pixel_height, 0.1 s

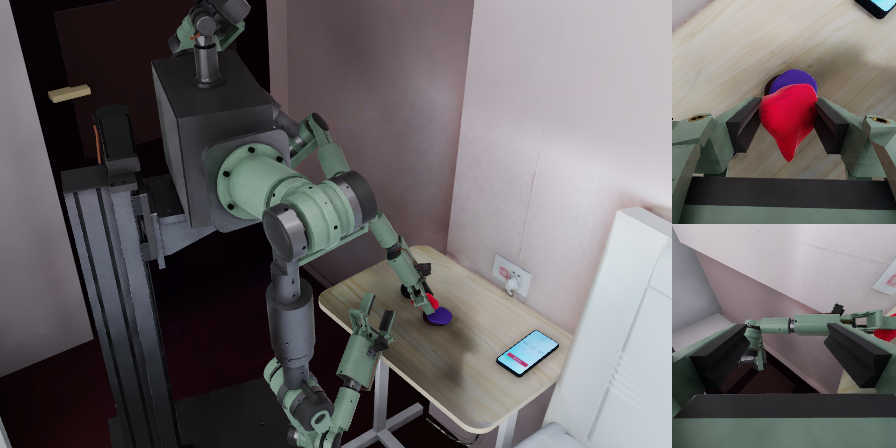R 102 1106 1297, 33 -49 81, 56 79 25, 74. L 238 1237 1454, 50 87 -3, -6 0 -100, 49. Base. Camera 1290, 0 56 83, 100 0 0

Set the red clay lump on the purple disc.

R381303184500500500502 L432303051500500500496 B500500500
